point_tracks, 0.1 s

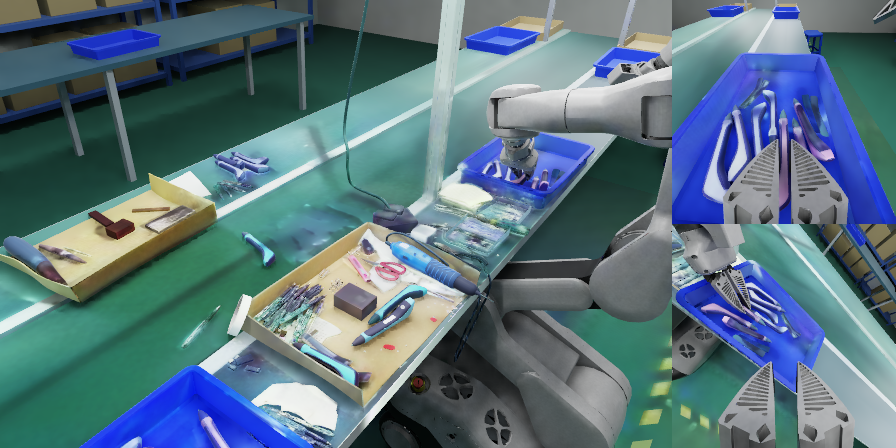R 788 -314 1626, -36 45 82, 6 -86 50, 41. L 587 -152 1660, 39 34 86, 81 31 -49, 18. Camera 792, 0 -85 -53
0: (625.4, 96.0, 1.528)
1: (595.7, 129.1, 1.611)
2: (592.1, 113.9, 1.641)
10: (520.4, 158.1, 1.557)
11: (529.9, 176.8, 1.651)
12: (518.1, 173.6, 1.669)

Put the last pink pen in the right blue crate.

0: (625.5, 96.0, 1.528)
1: (595.7, 129.2, 1.610)
2: (592.1, 113.8, 1.641)
10: (520.3, 161.4, 1.563)
11: (531.6, 180.4, 1.654)
12: (516.4, 176.3, 1.678)
